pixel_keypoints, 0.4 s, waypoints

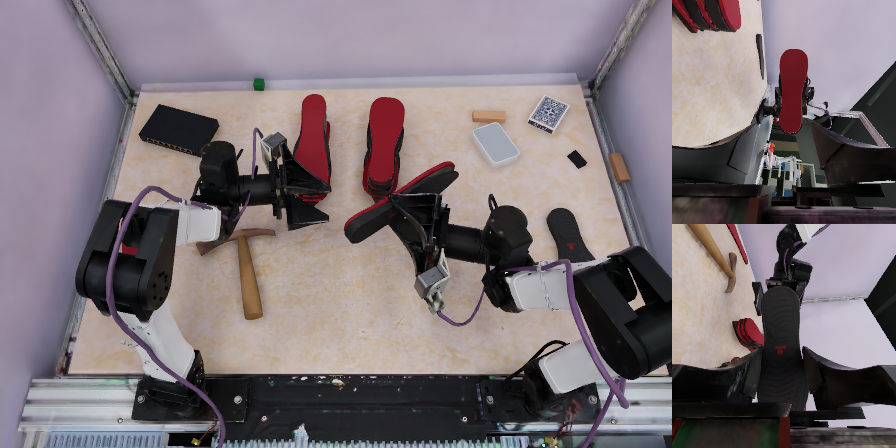R 101 -18 881, -98 -17 13, -1 -54 -84, 64. L -25 -41 913, 99 -8 11, 5 -54 -84, 87. Camera 956, -3 -49 -87

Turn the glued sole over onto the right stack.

R606500494535502474536481503 L427479481494442462496492474
